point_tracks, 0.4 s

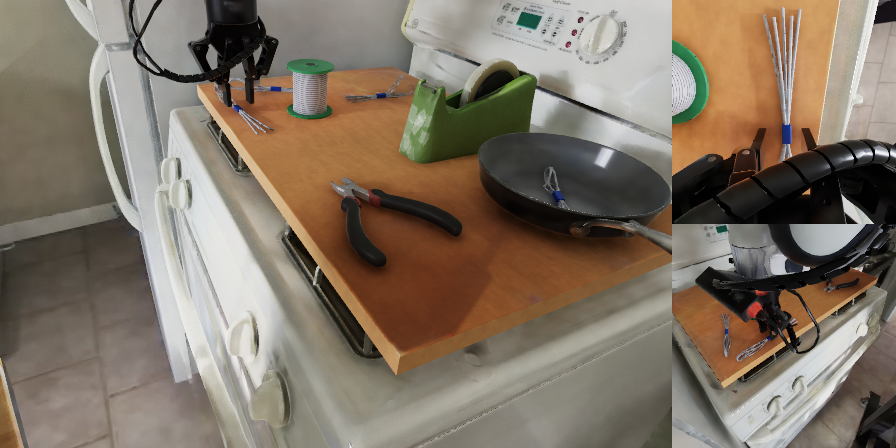R -157 -206 736, -4 84 54, -86 25 -45, 34. Camera 336, 5 -83 -56
0: (232.4, 16.5, 0.671)
1: (254.5, 95.0, 0.748)
2: (222.5, 99.2, 0.724)

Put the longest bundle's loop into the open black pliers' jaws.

0: (232.0, 25.7, 0.675)
1: (253.2, 102.3, 0.754)
2: (221.8, 106.8, 0.729)
